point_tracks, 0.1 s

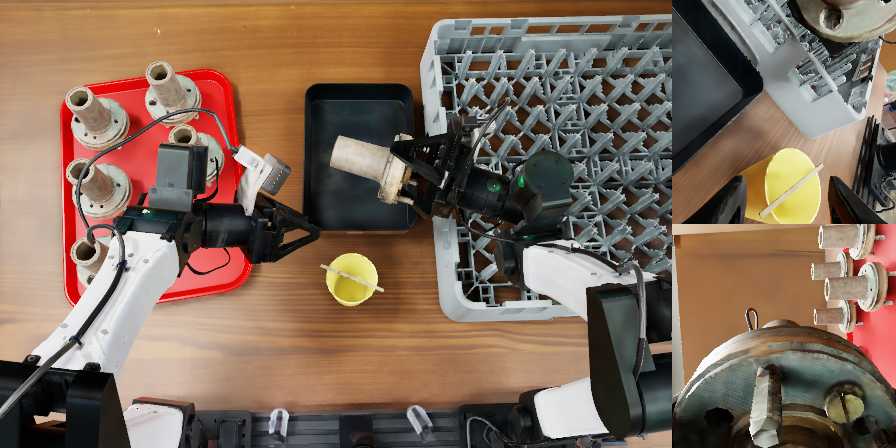R 81 -78 753, -94 -31 11, 0 33 94, 93. L -43 4 778, 88 2 47, 43 40 -81, 42. Camera 909, 0 -30 -95
0: (484.5, 193.0, 0.740)
1: (401.3, 146.2, 0.700)
2: (393.0, 182.4, 0.807)
10: (219.2, 225.5, 0.721)
11: (313.5, 236.1, 0.752)
12: (296.1, 218.1, 0.803)

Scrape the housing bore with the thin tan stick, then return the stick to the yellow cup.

0: (484.5, 193.1, 0.740)
1: (399.6, 153.6, 0.719)
2: (394.3, 176.7, 0.787)
10: (221.3, 214.2, 0.711)
11: (311.0, 233.3, 0.756)
12: (300.7, 211.0, 0.787)
